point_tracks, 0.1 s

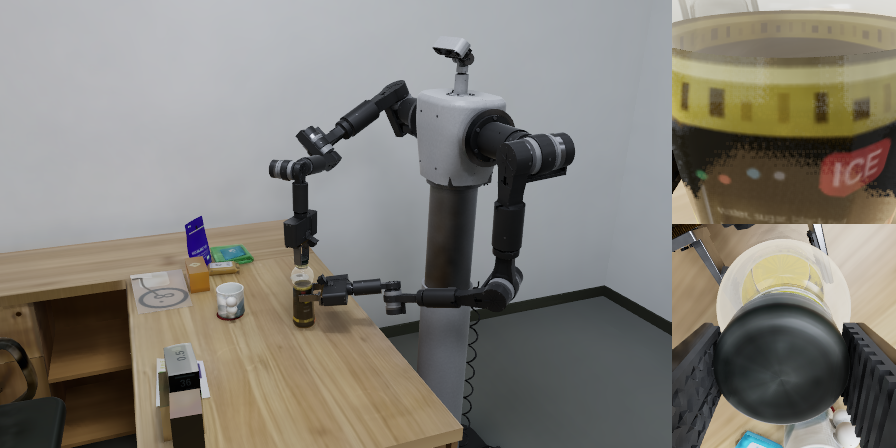R -108 108 1883, 0 94 34, -45 31 -84, 40. L -101 222 1924, -99 10 11, 7 -35 94, 67. Camera 983, 0 -94 -34
0: (300.9, 222.6, 1.842)
1: (306.3, 255.1, 1.908)
2: (296.8, 261.9, 1.858)
10: (341.4, 289.6, 1.911)
11: (306.1, 286.9, 1.965)
12: (302.9, 299.2, 1.884)

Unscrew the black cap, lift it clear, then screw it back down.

0: (300.6, 223.2, 1.842)
1: (303.7, 258.0, 1.891)
2: (299.7, 260.1, 1.876)
10: (341.5, 289.6, 1.911)
11: (305.4, 289.7, 1.946)
12: (303.7, 296.2, 1.903)
